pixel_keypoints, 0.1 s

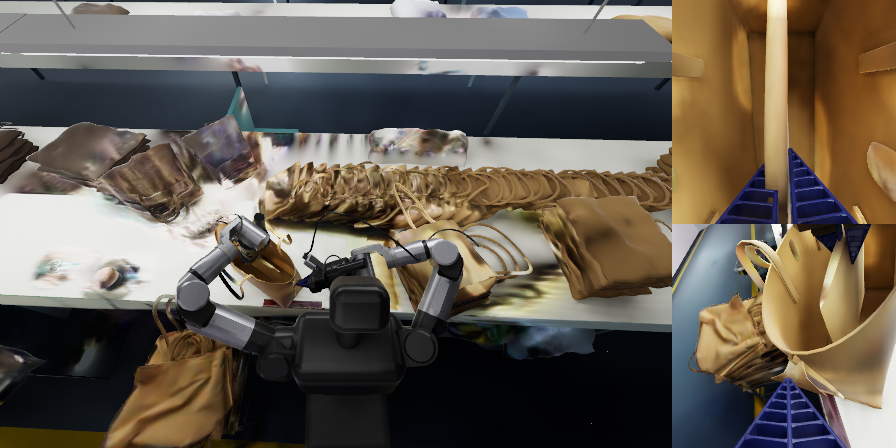R -146 229 1056, -88 27 40, 18 -57 80, 0. L -335 142 1164, -20 38 90, 57 -70 42, 10. Camera 1292, -1 -53 -85

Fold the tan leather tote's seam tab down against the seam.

R488579503460591503462585503 L420537500423548498420552502
